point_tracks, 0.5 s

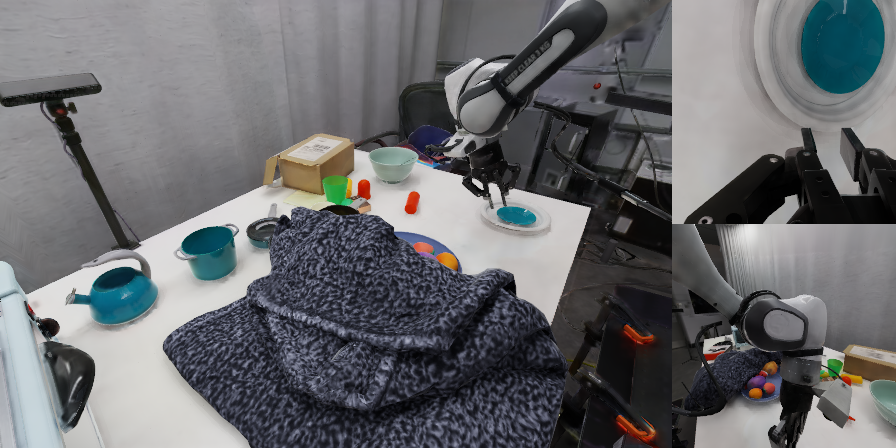R 414 -58 842, 43 81 39, 84 -20 -50, 25. Camera 500, -4 -84 -54
0: (486.2, 159.5, 0.794)
1: (488.4, 203.4, 0.853)
2: (507.7, 199.2, 0.830)

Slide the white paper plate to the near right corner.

0: (493.4, 163.3, 0.793)
1: (475.3, 202.6, 0.881)
2: (497.5, 212.7, 0.826)
